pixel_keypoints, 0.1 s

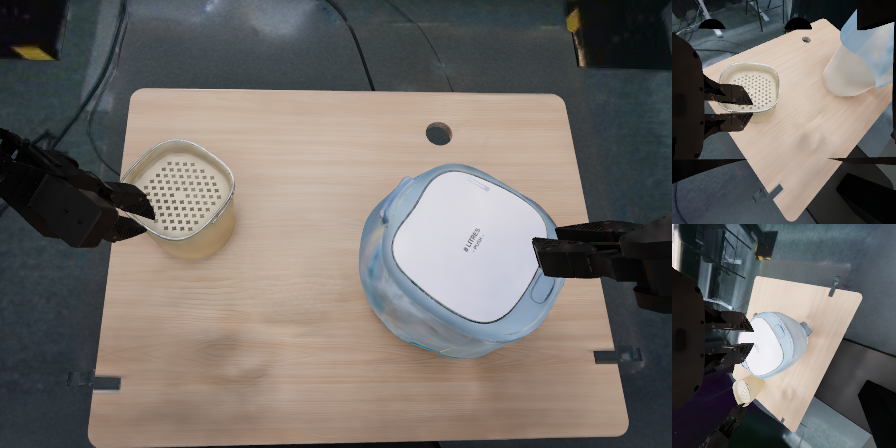R 220 22 534, -27 -2 96, -91 34 -25, 24. L -266 -8 724, 29 18 94, -57 82 2, 16. Camera 838, 5 -34 -94

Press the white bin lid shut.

R822546500735522499704544501 L236462495294509496311472496
